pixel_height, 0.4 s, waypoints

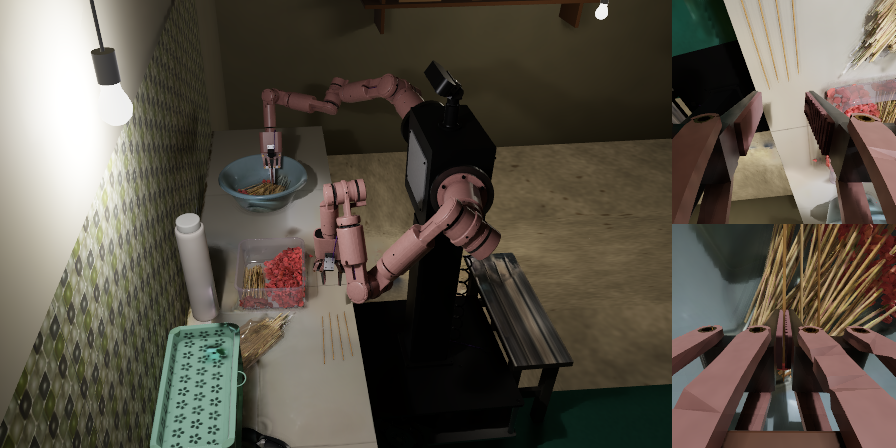R -254 1224 2106, 3 90 -43, -100 -1 -9, 1. L -12 1116 1347, 2 98 18, -99 0 11, 38. Camera 1282, 0 56 83, 100 0 0

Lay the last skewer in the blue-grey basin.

R273180055500500500499 L332280166500500501502
